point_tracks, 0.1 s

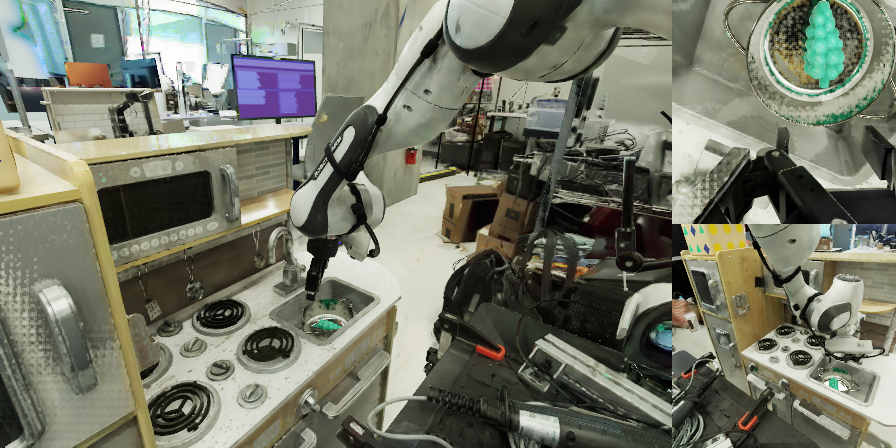R -54 161 853, -18 88 45, -18 42 -89, 52. Camera 529, 3 -93 -37
0: (322.1, 248.5, 0.799)
1: (317.4, 281.7, 0.885)
2: (310.4, 299.0, 0.820)

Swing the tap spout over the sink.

0: (322.8, 245.8, 0.773)
1: (316.5, 276.8, 0.865)
2: (303.1, 293.3, 0.805)
